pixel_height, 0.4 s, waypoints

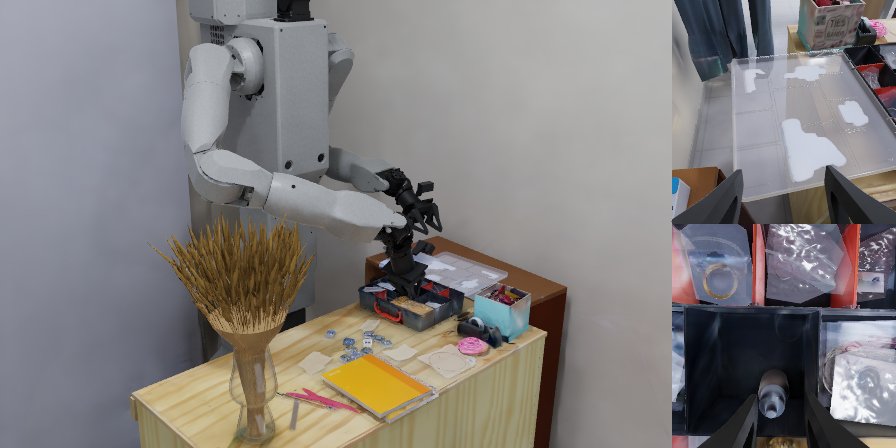R 191 828 1745, 24 94 25, 72 0 -70, 28. L 279 761 2036, 49 44 -76, -84 -1 -54, 51. Base. Camera 884, 0 34 94, 100 0 0

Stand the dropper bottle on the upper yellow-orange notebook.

R410294055501499500487 L432229123500499500499 B500500500
